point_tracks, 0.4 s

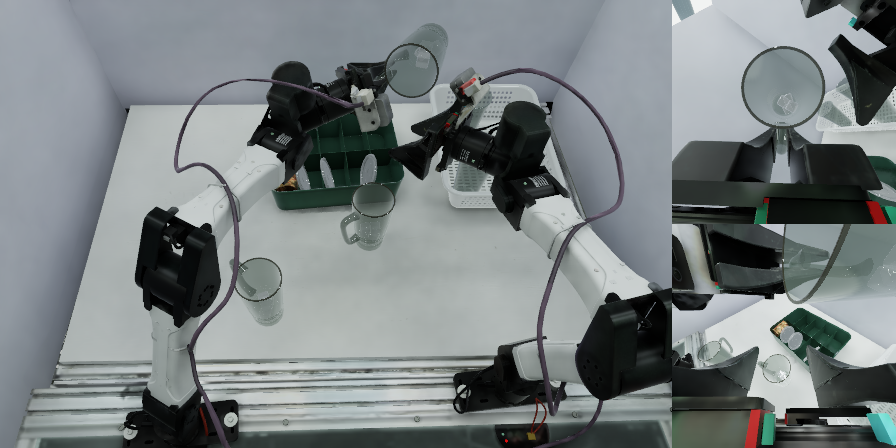R 123 -149 823, -83 -44 35, 56 -61 55, 77. L 92 -263 803, 91 -42 5, 34 81 48, 13. Camera 928, 1 -54 -84
0: (470.9, 165.7, 0.781)
1: (393.1, 153.2, 0.796)
2: (420.0, 124.4, 0.850)
10: (325.7, 97.8, 0.797)
11: (392.8, 78.7, 0.811)
12: (387.2, 60.0, 0.795)

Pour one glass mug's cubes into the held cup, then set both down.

0: (488.6, 189.0, 0.808)
1: (416.3, 164.2, 0.844)
2: (456.3, 140.1, 0.889)
10: (325.8, 97.9, 0.797)
11: (391.8, 75.2, 0.808)
12: (388.4, 63.8, 0.798)
